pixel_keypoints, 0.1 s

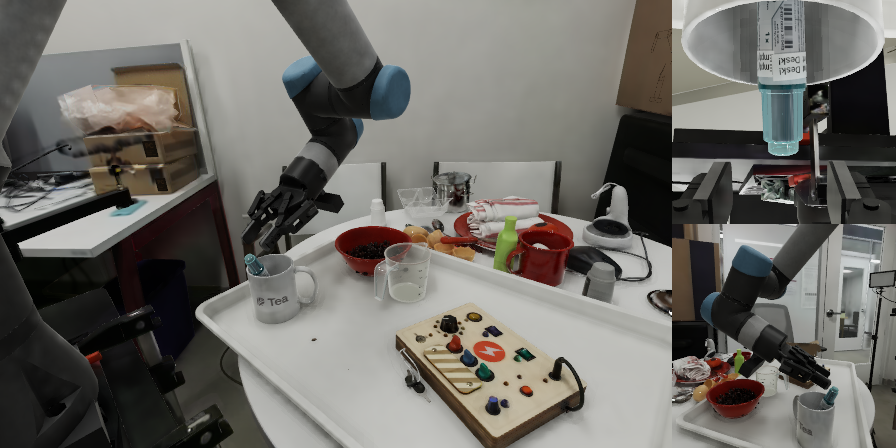R -127 21 607, -51 75 -42, 78 19 -60, 40. Camera 406, -8 -92 -39

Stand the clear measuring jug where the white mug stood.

R466405488415474489440484488
